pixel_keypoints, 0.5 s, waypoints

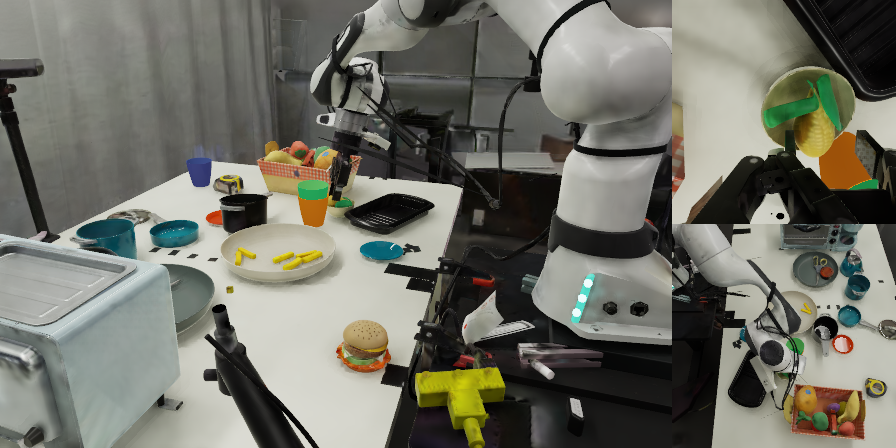R -4 -75 1346, -21 96 20, 17 24 -96, 54. Camera 503, 0 -93 -38

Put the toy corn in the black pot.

R506393505495457502499464508
